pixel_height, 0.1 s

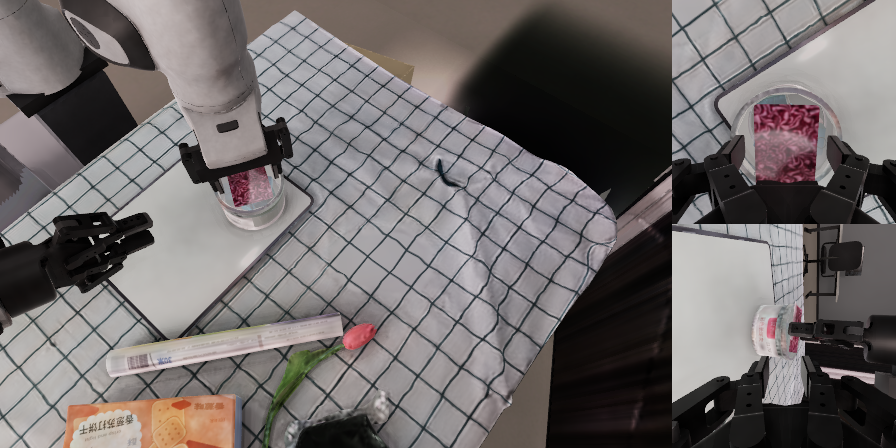R -255 517 243, 74 33 58, 26 -94 21, 30. L -127 543 343, 0 100 1, -95 0 -32, 72. Camera 621, 0 90 44, 100 0 0

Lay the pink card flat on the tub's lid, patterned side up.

R137233105500500500499 L247173088500500500499
